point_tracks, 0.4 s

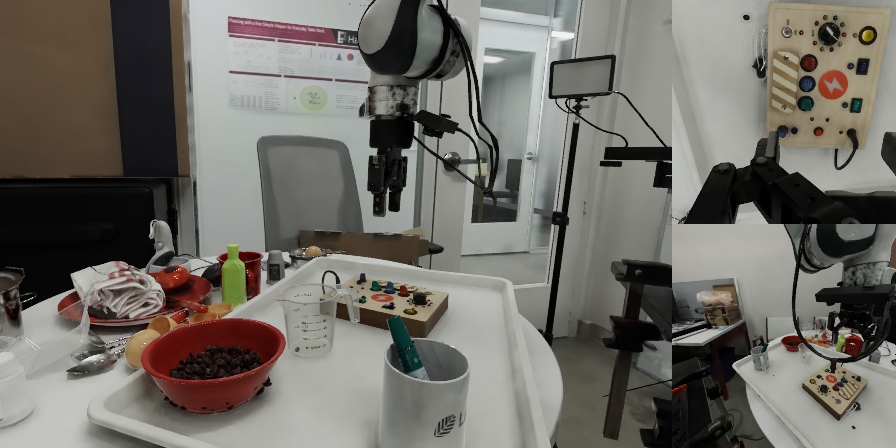R 92 -20 720, -2 99 17, -45 14 -88, 74. Camera 293, 2 -98 -18
0: (389.7, 145.3, 0.700)
1: (394.9, 210.0, 0.762)
2: (377.3, 216.0, 0.679)

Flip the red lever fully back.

0: (388.5, 142.9, 0.702)
1: (395.8, 206.9, 0.768)
2: (375.1, 214.0, 0.679)
